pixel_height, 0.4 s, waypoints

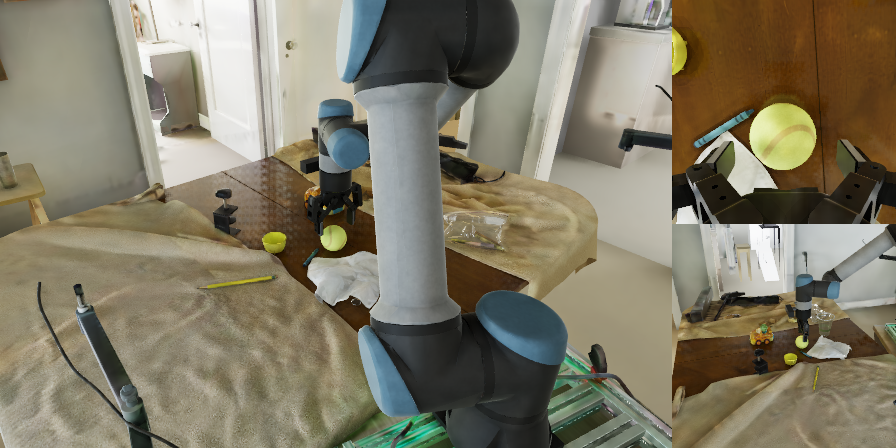R -1 587 1024, 0 100 0, 80 0 60, 85. Camera 652, 0 49 87, 100 0 0

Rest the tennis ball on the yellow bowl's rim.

R334235038500500500501
